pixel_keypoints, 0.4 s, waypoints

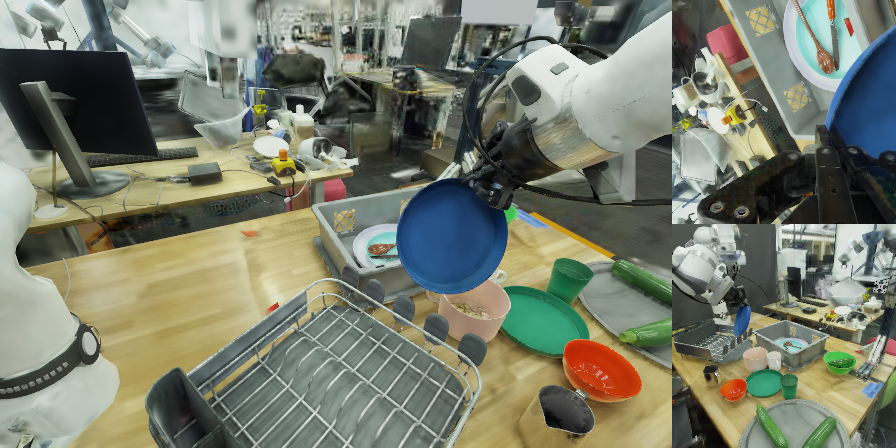R 207 -67 512, -21 18 96, -21 95 -23, 3. Camera 546, 2 -84 -54

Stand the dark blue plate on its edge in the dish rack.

R586443379524443378526463392
